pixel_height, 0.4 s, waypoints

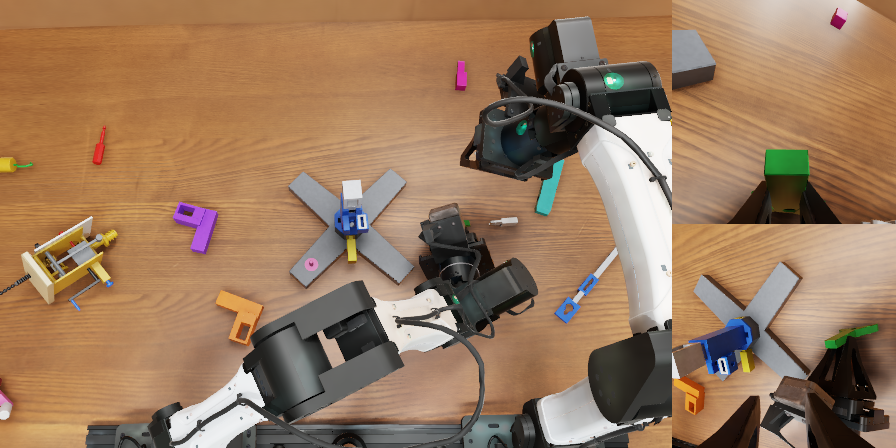R 186 679 332, -38 91 17, 92 39 -7, 24. L 188 870 307, 3 47 88, 91 -39 17, 15. Camera 913, 0 94 34, 100 0 0

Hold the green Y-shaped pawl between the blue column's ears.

R476161234500500500499 L450227045501499501485
